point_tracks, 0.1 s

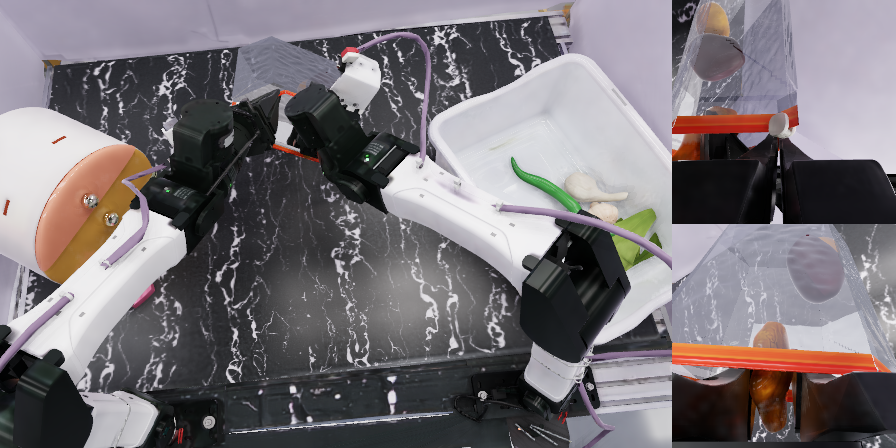R -43 -161 757, -20 -59 78, 89 22 39, 26. L -100 -188 696, 15 -71 69, -33 -69 -64, 1. Camera 825, -1 -35 -94
0: (322.4, 160.4, 0.663)
1: (296.2, 120.4, 0.748)
2: (322.1, 128.9, 0.766)
10: (246.2, 146.4, 0.614)
11: (265.6, 91.9, 0.689)
12: (271.7, 104.3, 0.703)

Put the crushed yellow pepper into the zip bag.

0: (321.9, 160.1, 0.662)
1: (289.2, 117.6, 0.743)
2: (328.4, 130.7, 0.770)
10: (246.3, 146.4, 0.614)
11: (265.9, 92.4, 0.690)
12: (271.6, 104.0, 0.703)
